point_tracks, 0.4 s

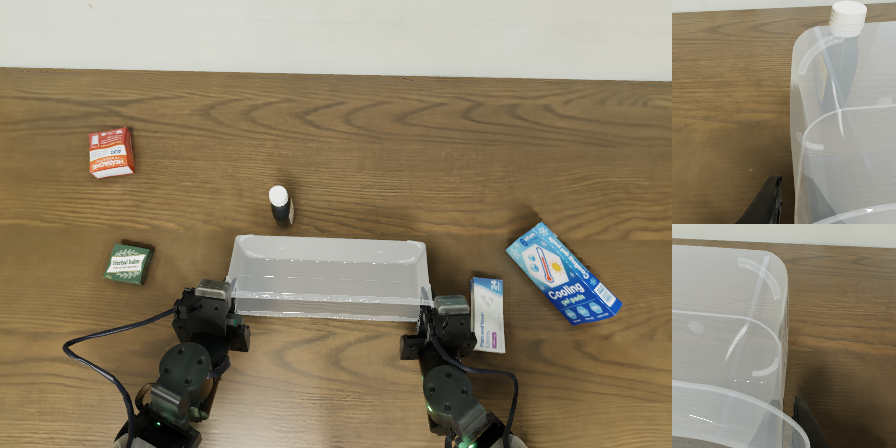R 142 111 682, -4 -80 60, 100 -4 0, 6. L -166 97 686, 12 -75 65, 99 12 -4, 6. Camera 765, 0 -34 -94
0: (441.6, 372.6, 0.610)
1: (419.3, 295.7, 0.682)
2: (435.8, 295.0, 0.682)
10: (205.6, 358.9, 0.608)
11: (237.8, 287.0, 0.685)
12: (221.5, 284.9, 0.686)

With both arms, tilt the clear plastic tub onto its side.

0: (439.6, 367.1, 0.617)
1: (420.0, 292.3, 0.692)
2: (432.6, 292.0, 0.692)
10: (207.6, 355.8, 0.615)
11: (236.3, 285.6, 0.695)
12: (223.9, 284.4, 0.696)
